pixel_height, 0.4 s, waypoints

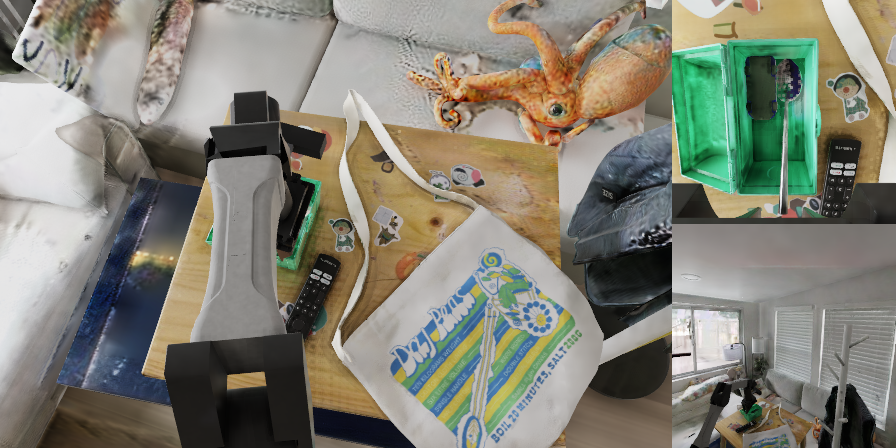R -94 665 284, 3 98 18, 95 2 -30, 36. Camera 750, 0 90 44, 100 0 0

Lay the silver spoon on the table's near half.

R273256073497500499500
